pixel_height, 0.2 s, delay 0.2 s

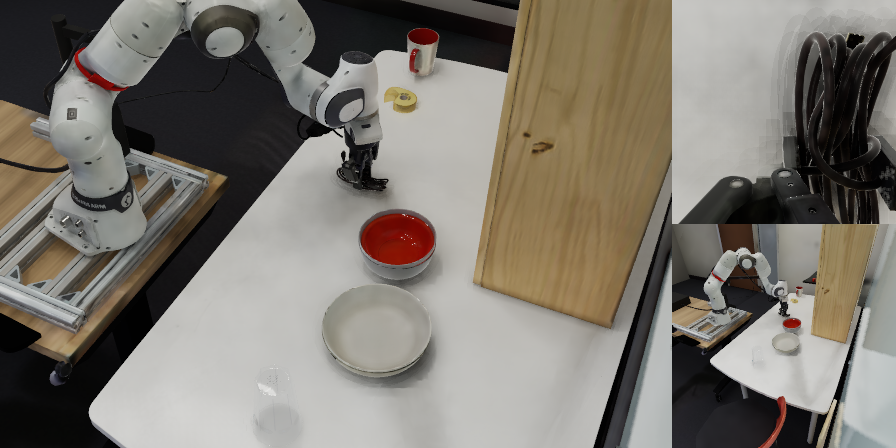R 65 1383 1558, 6 100 -4, 52 0 85, 40. Camera 1406, 0 70 71, 100 0 0

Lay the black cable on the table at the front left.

R363181023499499499524
